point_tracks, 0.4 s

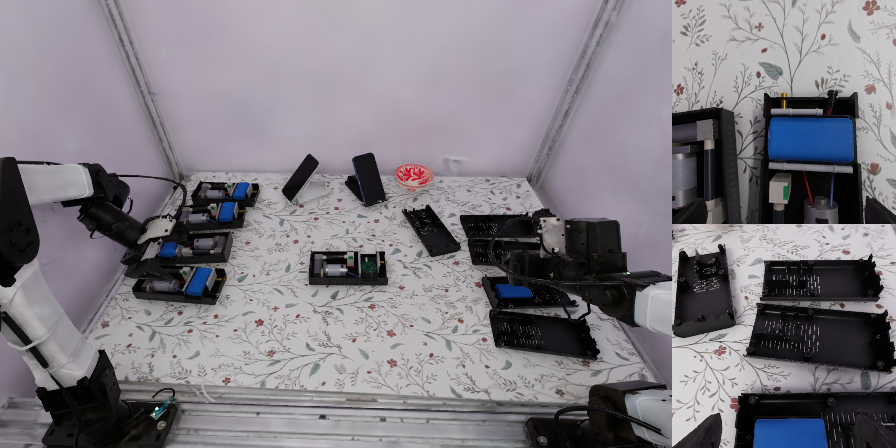R 393 79 707, -2 -6 100, 100 -2 2, 81. L -352 79 752, 58 56 59, -7 76 -65, 93. Camera 643, -1 -74 -67
0: (565.8, 274.4, 0.587)
1: (501.6, 262.8, 0.706)
2: (549.8, 261.8, 0.708)
10: (124.5, 229.6, 0.681)
11: (165.7, 282.1, 0.715)
12: (185.2, 239.5, 0.789)

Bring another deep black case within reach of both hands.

0: (565.7, 274.4, 0.587)
1: (501.7, 262.8, 0.706)
2: (549.5, 261.8, 0.708)
10: (126.5, 237.3, 0.692)
11: (164.9, 290.6, 0.719)
12: (186.2, 248.7, 0.798)
